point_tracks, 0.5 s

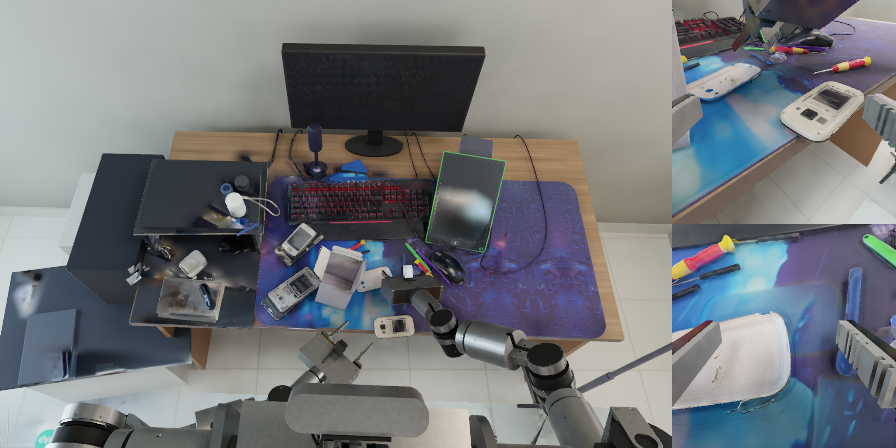R 170 142 1473, -29 -30 91, 96 -4 29, 59. L 56 295 1351, 66 -51 56, 74 59 -33, 78. Camera 1402, -1 -49 -87
0: (412.3, 290.5, 1.364)
1: (382.1, 273.9, 1.462)
2: (407.2, 272.0, 1.484)
10: (326.8, 365.3, 1.284)
11: (371.0, 347.6, 1.335)
12: (343.3, 323.2, 1.367)

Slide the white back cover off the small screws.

0: (412.7, 292.3, 1.373)
1: (390.3, 275.2, 1.477)
2: (400.6, 274.4, 1.487)
10: (326.7, 365.2, 1.284)
11: (370.9, 347.5, 1.335)
12: (343.2, 323.2, 1.367)
